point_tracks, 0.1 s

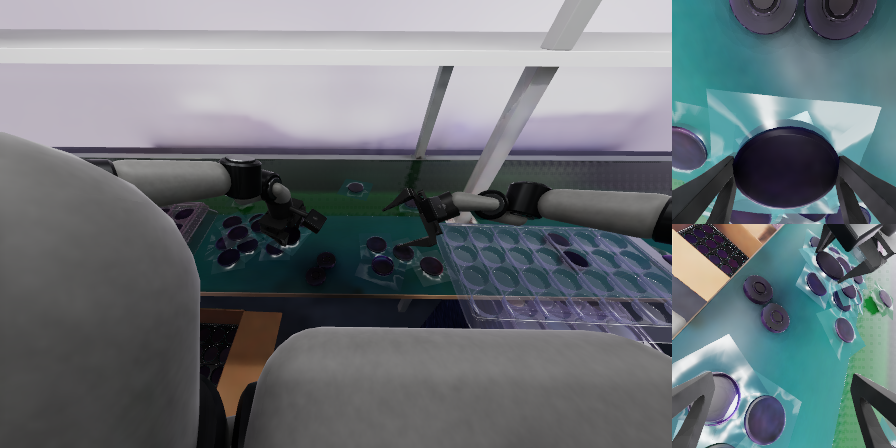R 139 6 510, -84 38 38, -34 -93 15, 89. L -126 30 576, 3 67 74, -39 69 -61, 60. Base. Camera 527, 0 -70 -71
0: (447.0, 206.1, 0.464)
1: (403.4, 248.4, 0.501)
2: (385.7, 205.8, 0.518)
10: (279.1, 201.7, 0.487)
11: (280.8, 246.3, 0.551)
12: (296.5, 224.8, 0.600)
base: (0.000, 0.000, 0.000)

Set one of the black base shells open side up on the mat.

0: (440.2, 214.1, 0.484)
1: (394.5, 251.1, 0.507)
2: (381.2, 207.3, 0.518)
10: (276.8, 198.9, 0.488)
11: (287.0, 244.9, 0.546)
12: (298.1, 226.0, 0.592)
